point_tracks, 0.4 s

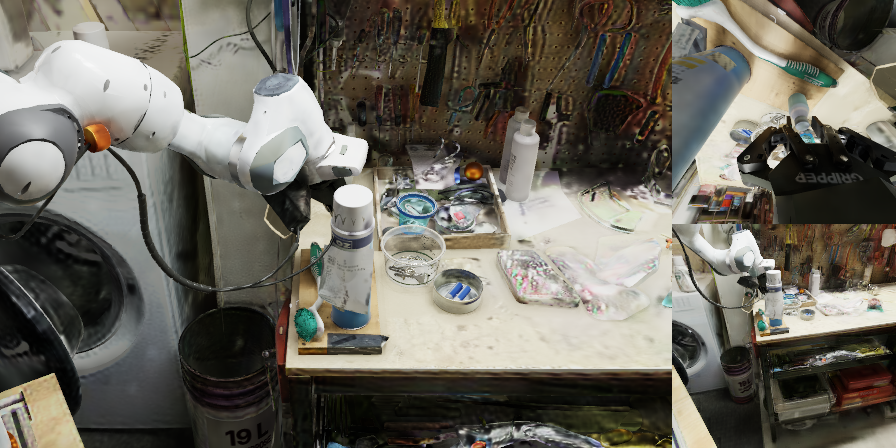R 26 14 1350, 33 64 69, -45 -53 72, 41. Camera 913, 0 -80 -60
0: (327.8, 186.2, 1.267)
1: (358.7, 241.0, 1.328)
2: (342.9, 222.6, 1.371)

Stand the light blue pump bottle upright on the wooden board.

0: (322.7, 178.1, 1.255)
1: (354.8, 233.8, 1.315)
2: (338.9, 215.7, 1.359)
